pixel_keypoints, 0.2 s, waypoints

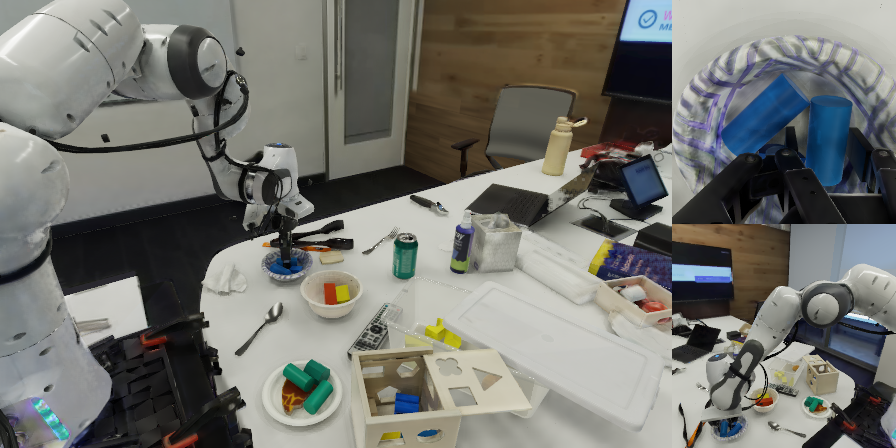R -143 107 1169, 0 89 46, -10 -45 89, 41. Camera 651, 0 -89 -45

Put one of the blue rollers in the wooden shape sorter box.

R449500500451558516451552485
